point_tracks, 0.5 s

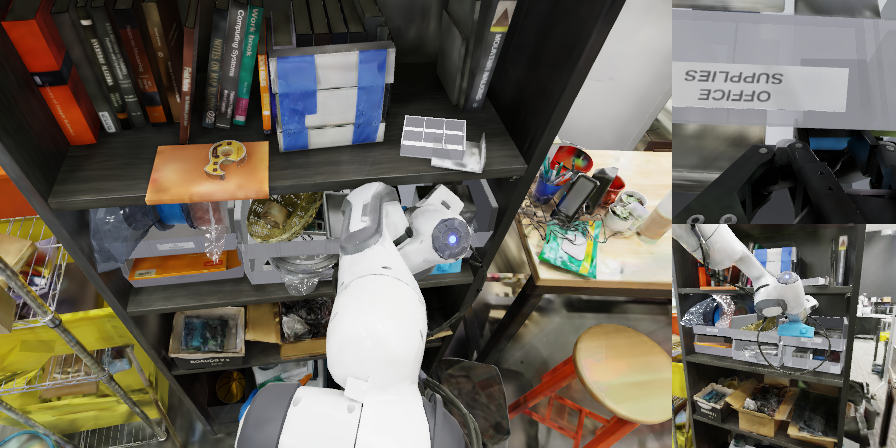R 154 -12 1015, -8 -10 99, -100 7 -7, 36. Camera 1053, 1 -63 -77
0: (414.8, 223.7, 0.896)
1: (413.2, 217.9, 1.017)
2: (389.7, 219.5, 1.013)

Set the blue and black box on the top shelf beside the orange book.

0: (419.6, 224.7, 0.864)
1: (409.4, 211.5, 0.981)
2: (400.8, 212.1, 0.980)
